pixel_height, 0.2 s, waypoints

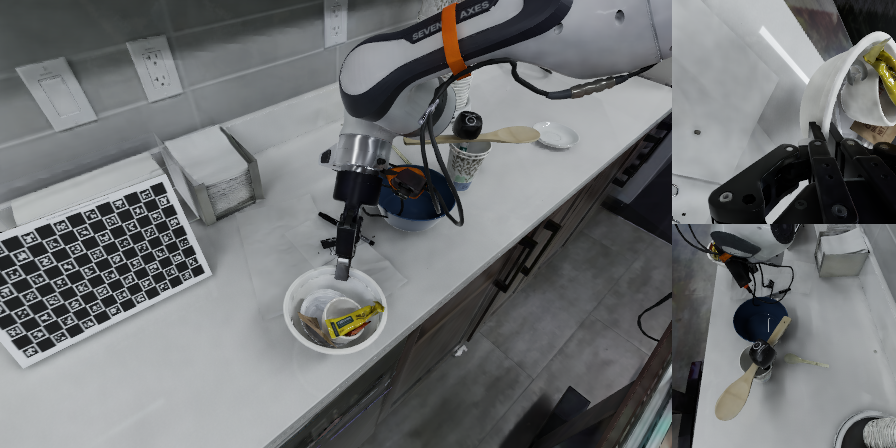R 16 489 347, -16 70 -70, -14 -72 -68, 9. Camera 570, 1 73 68, 100 -1 0

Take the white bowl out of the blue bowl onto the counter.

R343276066501499499501
